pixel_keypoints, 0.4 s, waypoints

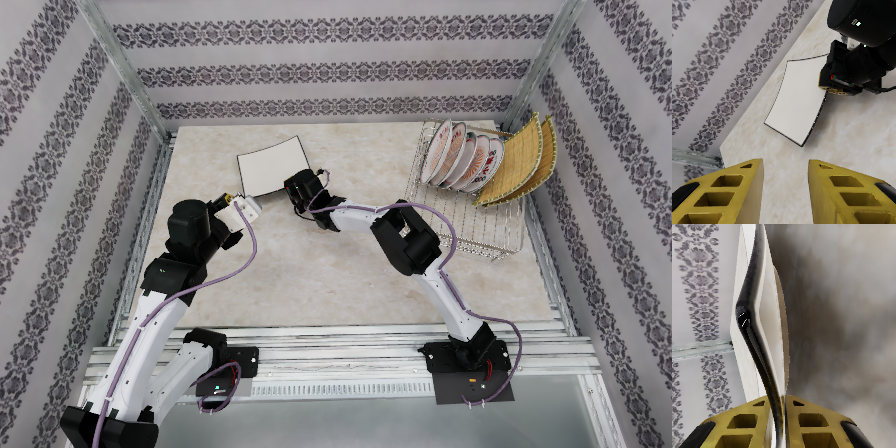R -137 -116 1101, -52 -40 76, 32 73 60, 4. L -223 -41 826, 21 -55 81, 61 72 33, 23. Camera 952, -1 -49 -87

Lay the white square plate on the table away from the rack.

R469467505448440499449446495 L374519500408485501393460498
